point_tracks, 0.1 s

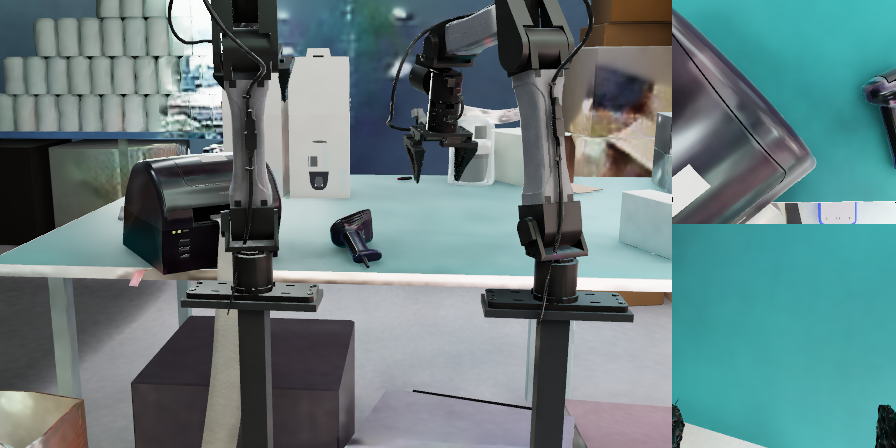R 192 -93 1430, -5 93 35, 97 -3 22, 79. L -142 -237 1390, 8 78 63, 99 1 -13, 94. Camera 369, -1 -98 -21
0: (443.6, 112.9, 1.387)
1: (412.3, 175.6, 1.419)
2: (461.7, 174.8, 1.441)
10: (249.3, 35.2, 1.315)
11: (289.2, 95.3, 1.383)
12: (228.8, 96.3, 1.397)

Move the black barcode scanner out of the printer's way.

0: (422.7, 121.6, 1.395)
1: (393.9, 184.8, 1.425)
2: (443.7, 183.3, 1.443)
10: (249.3, 35.1, 1.315)
11: (289.2, 95.2, 1.383)
12: (228.8, 96.2, 1.397)
